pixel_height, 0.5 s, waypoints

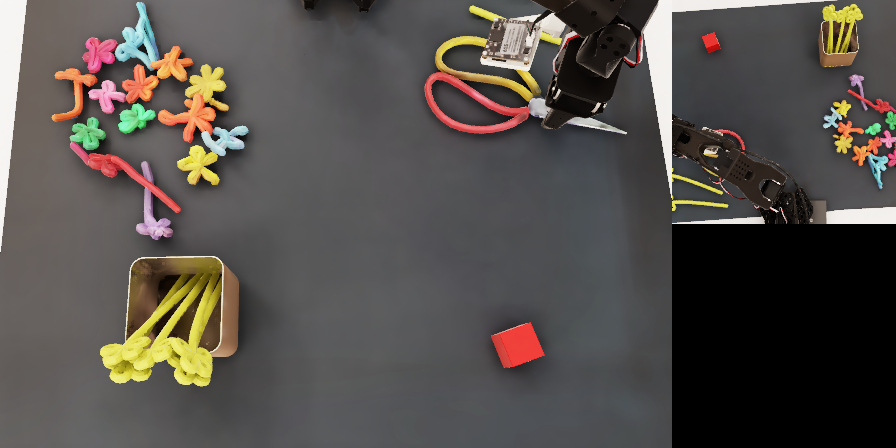R 211 547 245, 0 100 -1, 35 1 94, 16. Camera 561, 0 97 24, 100 0 0

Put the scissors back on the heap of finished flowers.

R558113021499500499484
